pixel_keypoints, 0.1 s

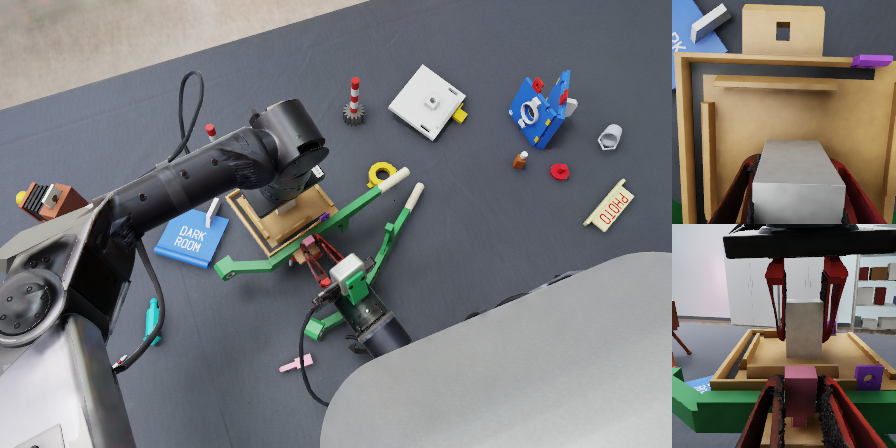R -35 37 707, -61 -76 21, 79 -55 28, 15. L -83 -39 725, -16 20 97, 80 -54 25, 32. Camera 783, 0 -41 -91

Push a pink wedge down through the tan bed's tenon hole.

R527634508472545513483534507 L452427498453458493442468504
